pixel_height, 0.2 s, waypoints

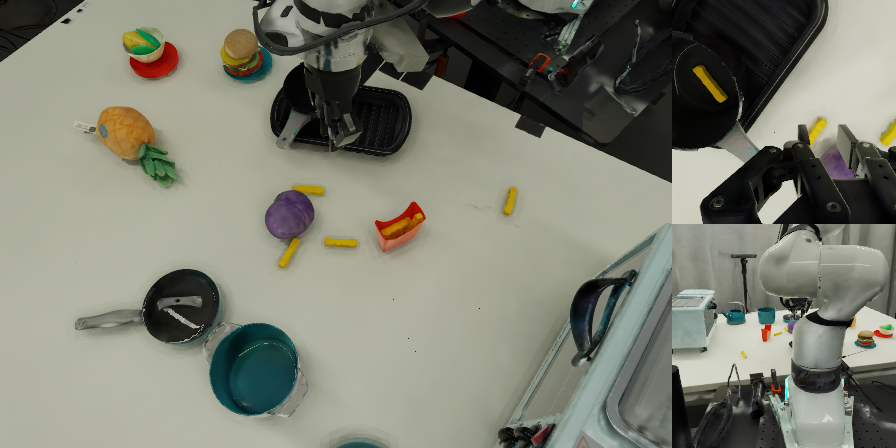R -12 548 430, -3 100 0, 42 1 -91, 30. Camera 665, -1 89 45, 100 1 0

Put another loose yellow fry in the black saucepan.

R329166093500518497505
